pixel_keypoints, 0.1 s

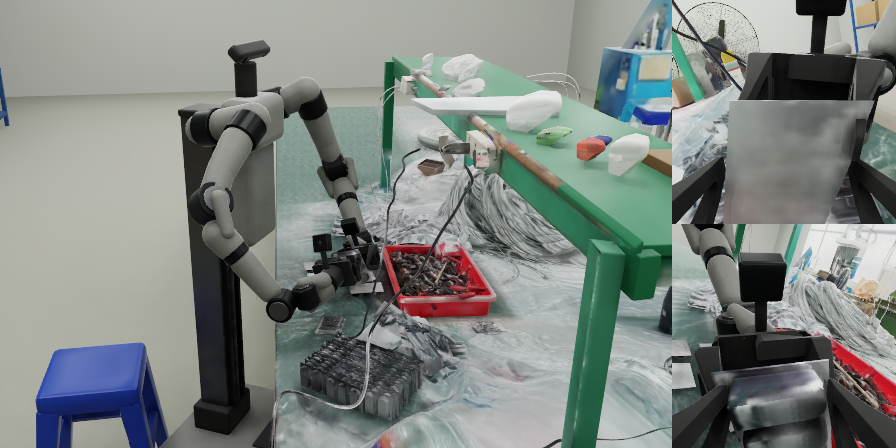R 29 90 1774, 39 -39 84, 87 -15 -47, 59. L 43 112 1788, -20 26 -95, -95 21 25, 78. Camera 840, 0 -94 -34

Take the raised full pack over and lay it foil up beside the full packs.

R493585500499556499524550501 L524545501500572501533562502
